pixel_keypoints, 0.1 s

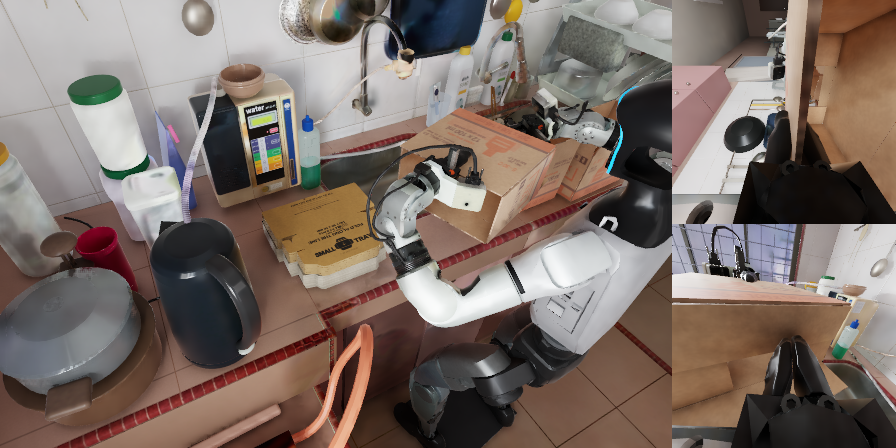R 331 -178 863, -95 21 -22, -30 -74 59, 0. L 229 -121 749, 70 -49 52, 0 72 69, 3. Camera 747, 0 -72 -69

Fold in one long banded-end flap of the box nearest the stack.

R711356507665376506660367506 L588444500626405497629393502
